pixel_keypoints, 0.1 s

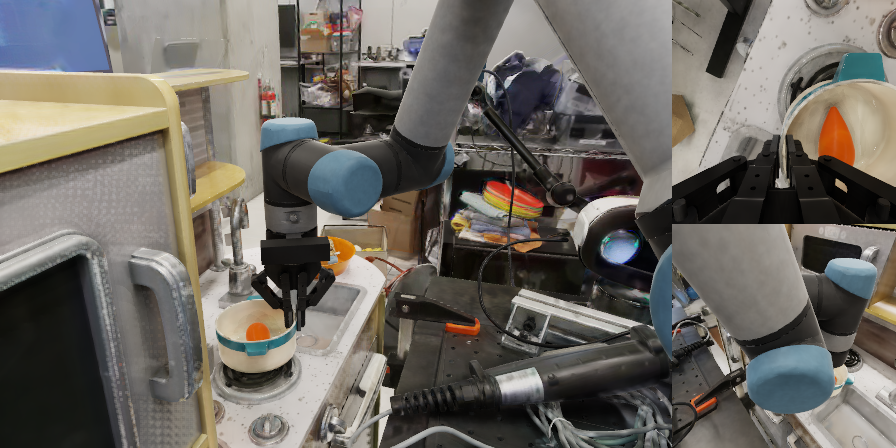R -64 146 766, 0 93 36, -99 5 -14, 5. Camera 483, 0 -93 -36

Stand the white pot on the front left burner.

R456522492465629492452630493
